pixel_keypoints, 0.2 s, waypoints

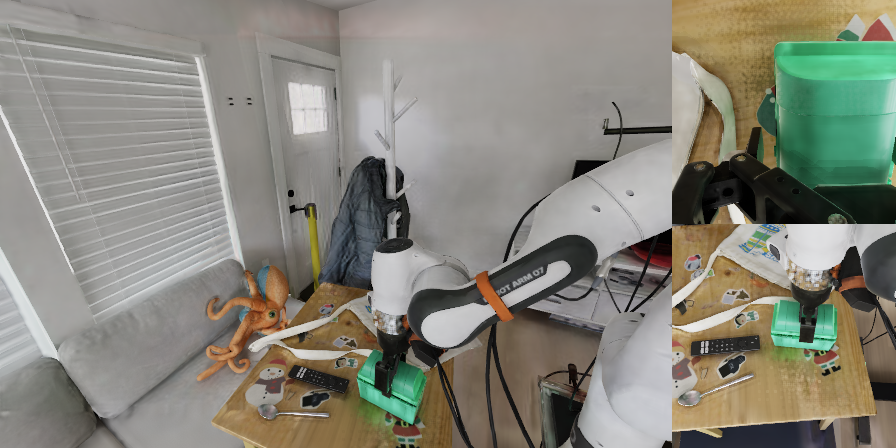R 133 358 628, 6 94 34, -54 32 -78, 87. Camera 615, -6 -94 -35

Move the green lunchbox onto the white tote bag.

R556674503561718481549753531
